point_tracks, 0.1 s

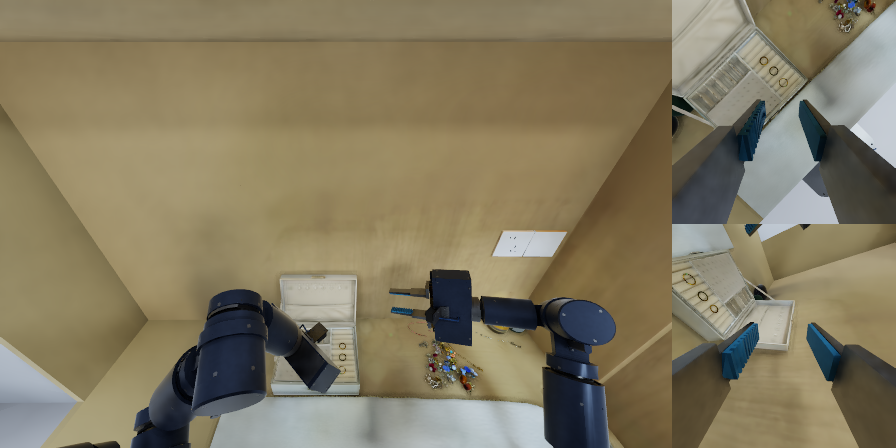R 147 189 560, -91 4 41, -15 -96 -24, 45. L -35 297 504, 29 63 72, 70 37 -61, 31. Base. Camera 716, 0 -85 -52
0: (450.5, 306.6, 0.510)
1: (397.0, 312.8, 0.568)
2: (394.7, 289.3, 0.552)
10: (297.4, 345.3, 0.417)
11: (327.9, 367.1, 0.488)
12: (312.6, 350.3, 0.519)
base: (0.000, 0.000, 0.000)

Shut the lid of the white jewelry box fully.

0: (439.9, 306.1, 0.539)
1: (388.3, 311.0, 0.587)
2: (389.0, 285.5, 0.588)
10: (297.4, 345.3, 0.417)
11: (328.0, 367.1, 0.489)
12: (312.7, 350.3, 0.520)
